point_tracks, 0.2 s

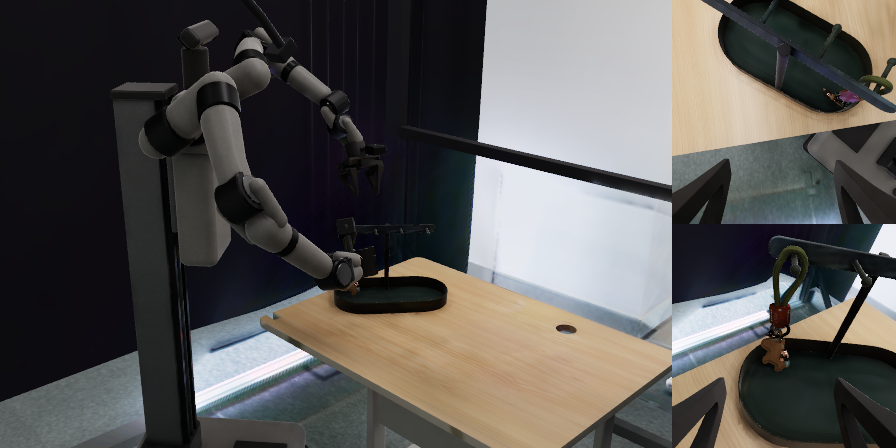R 37 93 1911, -1 -3 100, 99 -17 0, 69. L 81 -87 2107, 24 96 -12, -83 14 -53, 64. Camera 889, 0 -94 -34
0: (352.9, 266.3, 1.791)
1: (333.3, 265.2, 1.910)
2: (369.4, 258.9, 1.911)
10: (355.3, 148.9, 2.121)
11: (353.1, 193.4, 2.085)
12: (378.7, 189.7, 2.130)

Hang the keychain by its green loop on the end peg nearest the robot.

done
